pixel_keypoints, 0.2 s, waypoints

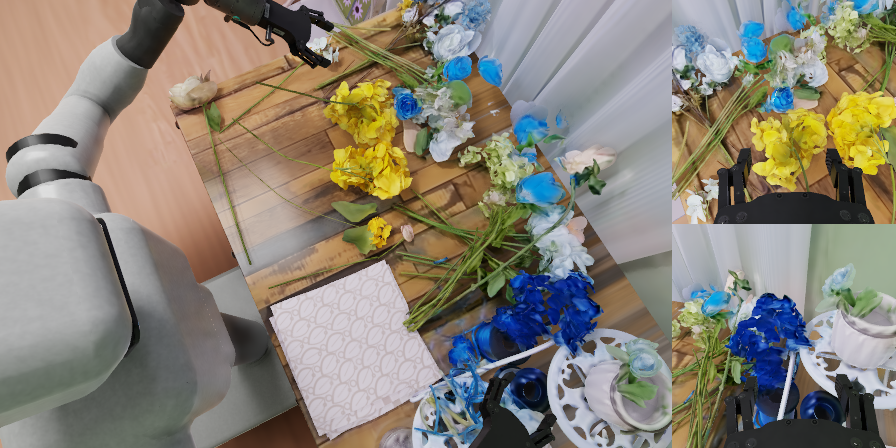R 290 264 644, 72 -53 45, 66 71 -23, 72. L -19 -340 806, 81 18 56, -7 97 -22, 70. Camera 964, 0 -27 -96

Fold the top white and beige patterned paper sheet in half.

L461264491503346498516294491
